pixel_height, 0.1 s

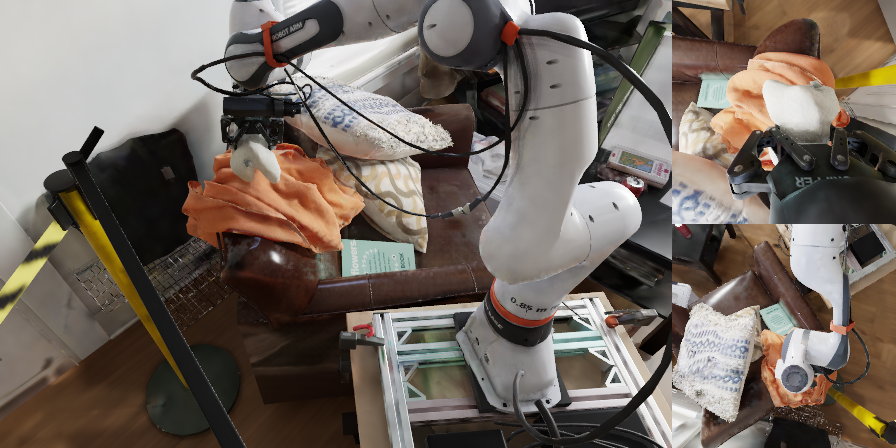R -198 681 841, -9 98 -18, -99 -12 -13, 73. Camera 1151, 0 74 67, 100 0 0

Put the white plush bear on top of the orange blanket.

R250160455498500499460
